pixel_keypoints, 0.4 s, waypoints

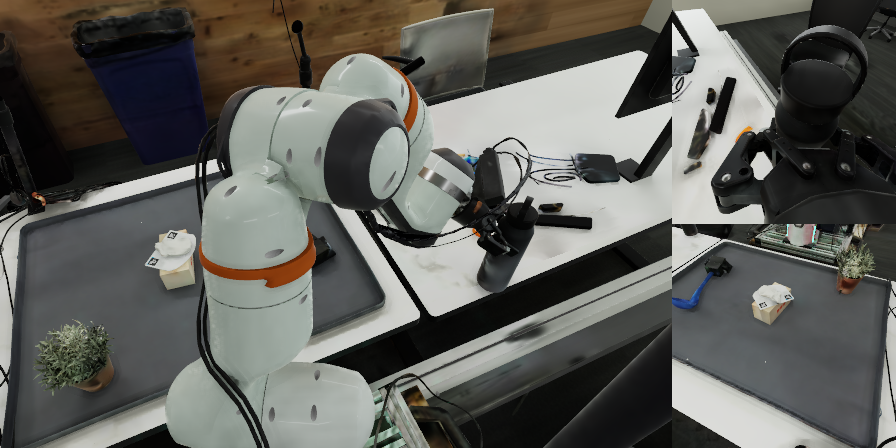R 388 33 949, 81 48 33, -17 73 -66, 75. Camera 880, -1 -67 -74

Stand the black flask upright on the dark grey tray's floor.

R651423405690455398693484421
